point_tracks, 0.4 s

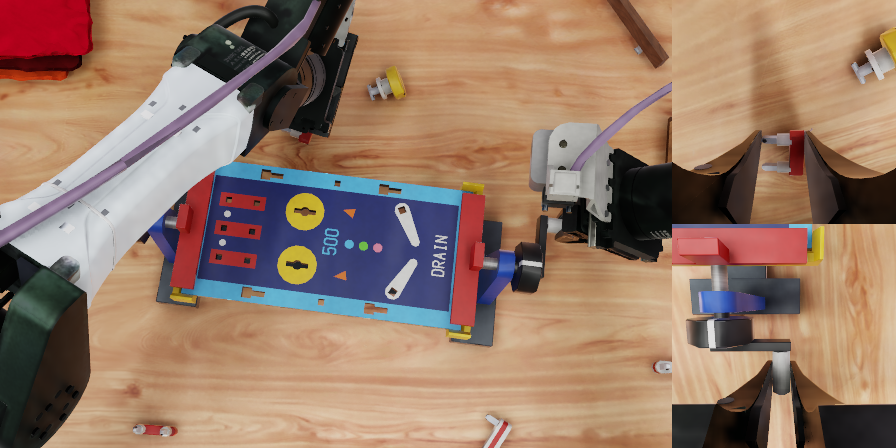R 209 2 664, -64 10 77, 12 -97 23, 13. L -33 -128 771, 16 -25 95, 94 32 -8, 34. Camera 755, 0 -24 -97
0: (698.4, 211.3, 0.572)
1: (563.7, 243.7, 0.661)
2: (565.7, 208.6, 0.668)
10: (277.5, 115.3, 0.657)
11: (328.8, 110.7, 0.769)
12: (280.7, 95.2, 0.773)

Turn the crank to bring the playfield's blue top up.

0: (698.4, 211.4, 0.572)
1: (563.9, 240.2, 0.661)
2: (565.5, 212.0, 0.667)
10: (278.9, 120.4, 0.671)
11: (314.4, 110.1, 0.785)
12: (296.9, 104.4, 0.786)
